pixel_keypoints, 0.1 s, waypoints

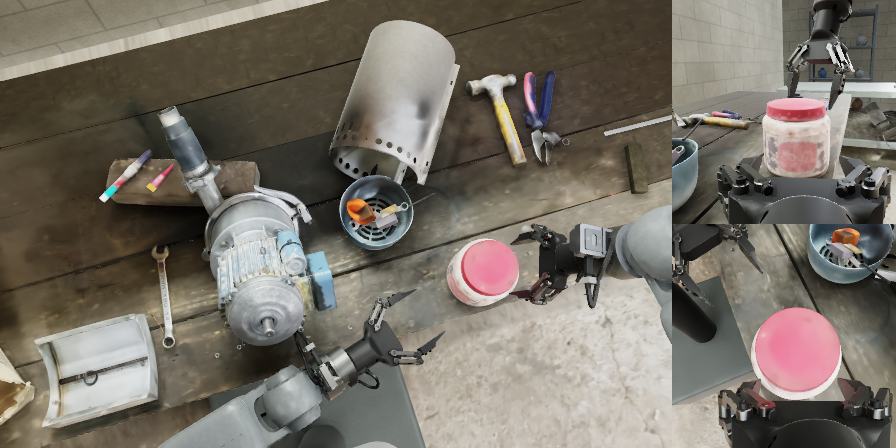R 314 79 972, -37 19 91, 10 -97 24, 88. L 165 157 984, 83 -48 28, 54 82 -21, 89. Camera 1073, 0 -26 -97

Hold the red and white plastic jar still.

R715550494674615498673520499 L555661514627652512592572514
